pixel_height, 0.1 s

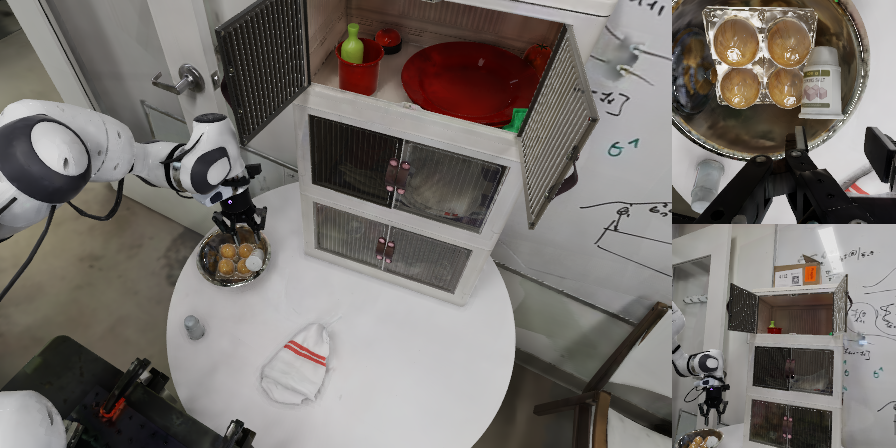R -226 946 663, 9 97 -24, 100 -8 4, 46. Camera 1100, 0 80 60, 100 0 0

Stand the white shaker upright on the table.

R249241151501501499501
